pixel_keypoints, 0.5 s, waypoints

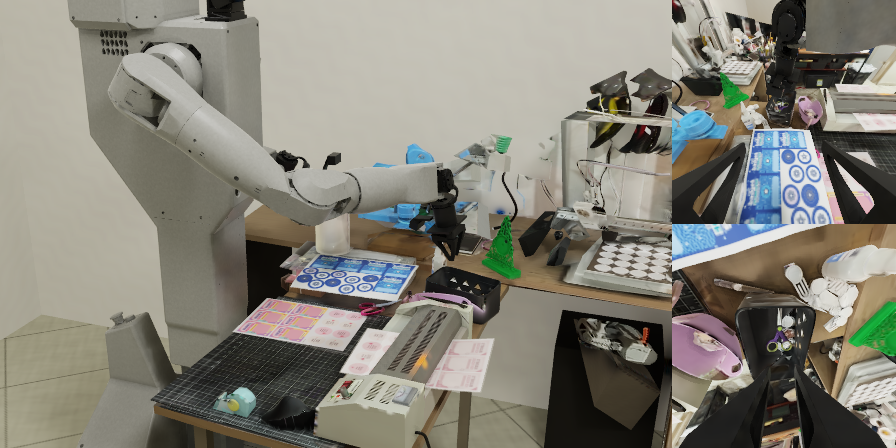R 306 79 2062, 23 90 37, 56 -43 71, 28. L 40 -59 2109, 86 47 -19, -36 31 -88, 89. Camera 933, 0 -94 -34

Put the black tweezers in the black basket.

R610520412604594413612586413 L477437500509475502522460498
